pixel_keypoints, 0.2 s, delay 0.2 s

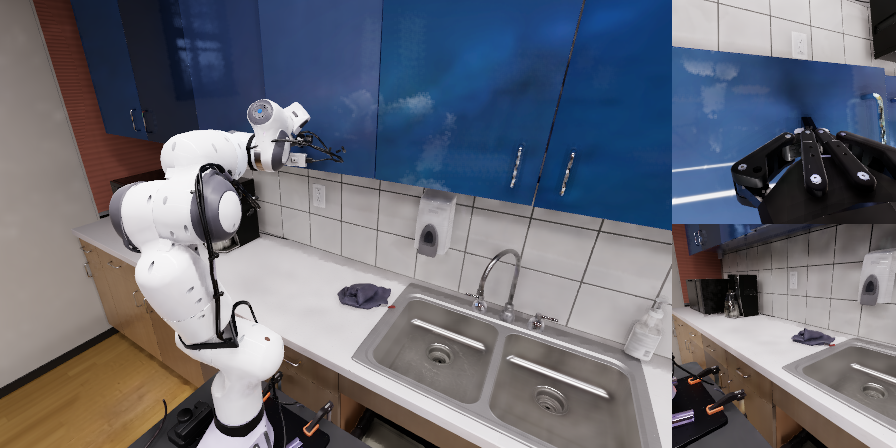R -122 -278 1172, 20 0 98, -98 -9 19, 0. Camera 880, 0 -91 -41

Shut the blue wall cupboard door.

R454372521468386518462386518
